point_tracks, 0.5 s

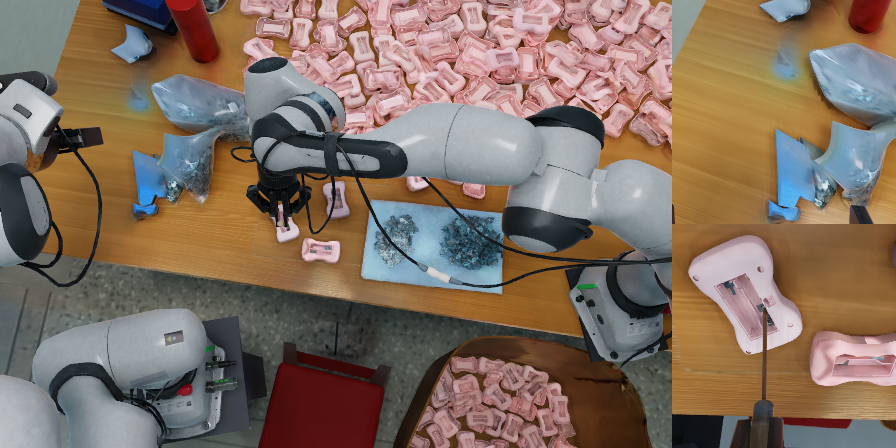R -114 -8 1121, 0 73 69, 100 3 -3, 13. L -439 -134 863, -9 -20 98, 99 -15 6, 90. Camera 1179, 0 -28 -96
0: (277.6, 175.3, 1.039)
1: (274.1, 220.1, 1.122)
2: (289.8, 220.6, 1.121)
10: (30.0, 145.5, 0.746)
11: (99.1, 136.6, 0.867)
12: (30.1, 146.0, 0.860)

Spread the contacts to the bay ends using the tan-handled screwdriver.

0: (278.3, 167.5, 1.007)
1: (277.1, 214.4, 1.089)
2: (286.9, 214.7, 1.089)
